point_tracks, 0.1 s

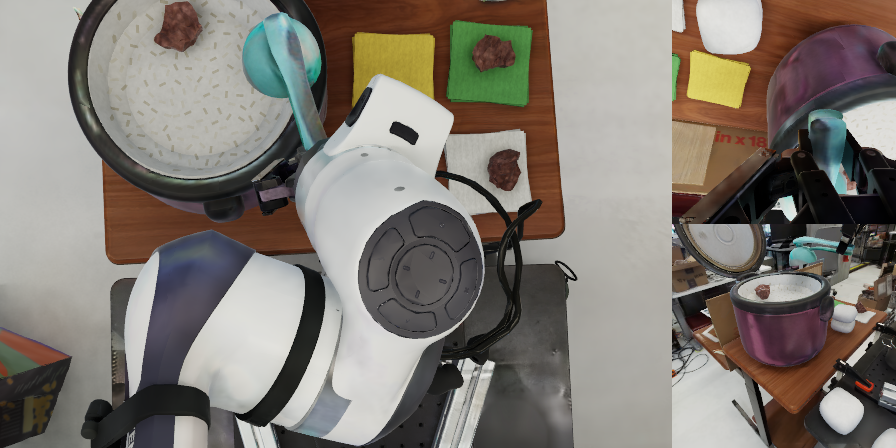R -15 -64 725, -18 -26 95, -95 31 -9, 25. Camera 1003, 2 -7 -100
0: (343.2, 181.9, 0.611)
1: (342.0, 148.4, 0.727)
2: (296.9, 162.9, 0.723)

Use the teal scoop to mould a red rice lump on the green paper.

0: (290.1, 202.4, 0.604)
1: (294.9, 167.8, 0.719)
2: (273.6, 172.4, 0.718)
